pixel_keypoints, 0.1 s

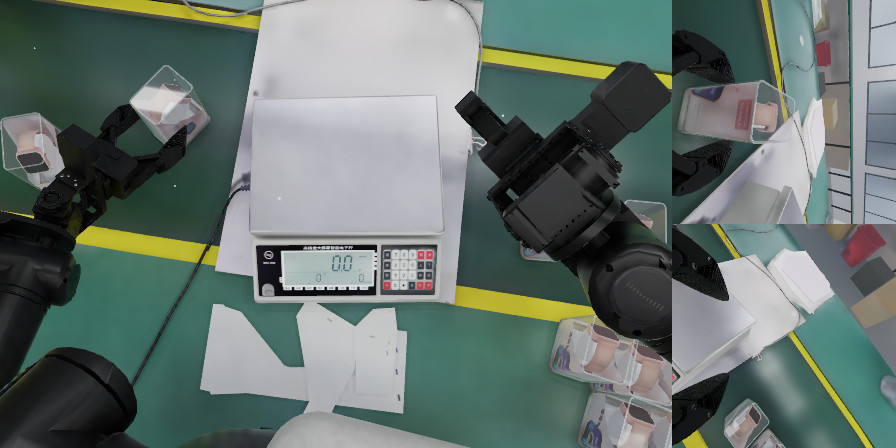R 202 -110 749, 7 -35 93, 74 64 19, 92. L -282 -179 1021, 48 -69 55, 85 51 -11, 71. Camera 1008, 0 -21 -98

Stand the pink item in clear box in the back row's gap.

L281404487343347490317326485
